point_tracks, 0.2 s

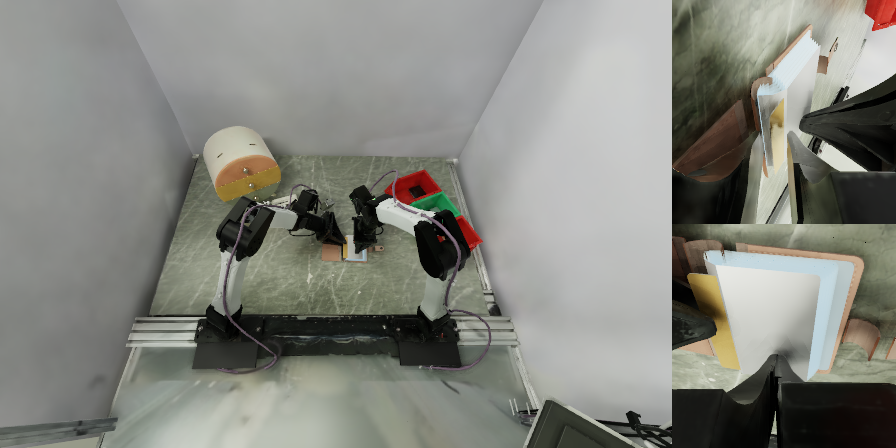R 76 88 1032, -22 45 87, 98 14 17, 0. L 21 61 1057, 86 29 42, 51 -44 -74, 14. Camera 956, 3 -52 -85
0: (367.8, 234.6, 0.928)
1: (354.6, 248.3, 1.030)
2: (360.0, 249.0, 1.033)
10: (312.4, 231.6, 1.007)
11: (344.3, 238.9, 1.044)
12: (339.5, 242.6, 1.069)

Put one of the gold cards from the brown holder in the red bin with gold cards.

0: (367.2, 236.0, 0.935)
1: (354.6, 249.5, 1.038)
2: (360.0, 250.1, 1.041)
10: (312.5, 231.6, 1.010)
11: (344.4, 239.1, 1.046)
12: (339.5, 242.8, 1.071)
